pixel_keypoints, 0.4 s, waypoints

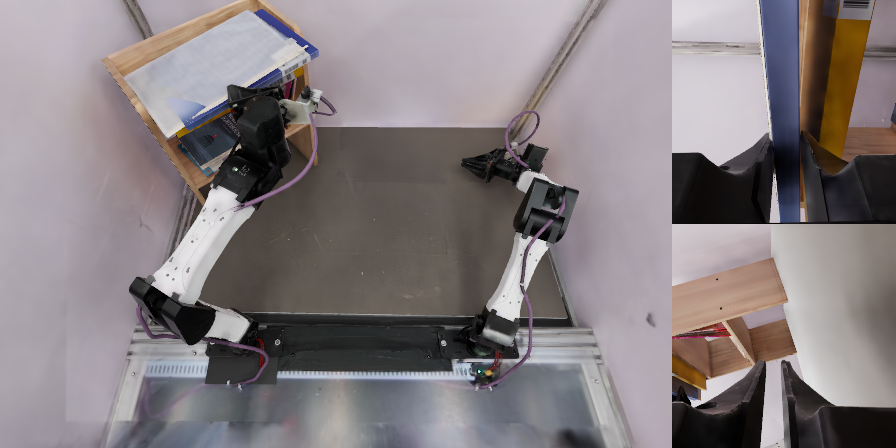R 426 -203 1098, -75 -43 51, 7 71 70, 11. L -198 -261 672, -30 -83 48, 11 47 88, 18. Camera 938, -2 -48 -88

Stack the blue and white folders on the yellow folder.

R666427500630400497628416503 L415370515406321511403308537
